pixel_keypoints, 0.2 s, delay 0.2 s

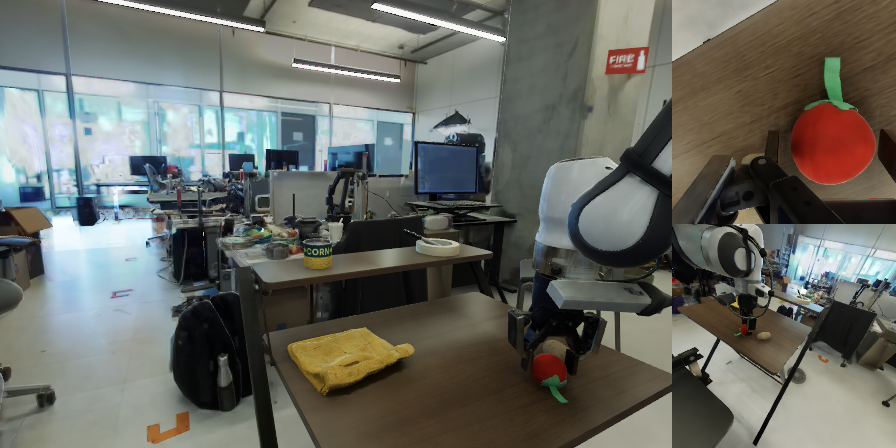R 357 243 569, -3 98 17, -100 -3 2, 69. Camera 355, 2 -98 -17

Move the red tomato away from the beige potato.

R719614502718715502701714501
